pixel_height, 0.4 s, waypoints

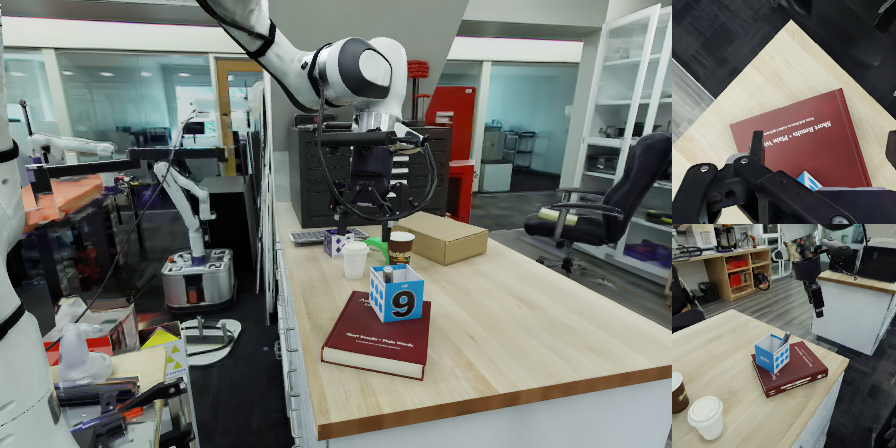R 46 210 614, -13 95 -28, -82 5 56, 88. Camera 464, 0 28 96, 100 1 0

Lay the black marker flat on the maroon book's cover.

R391248195484458514500
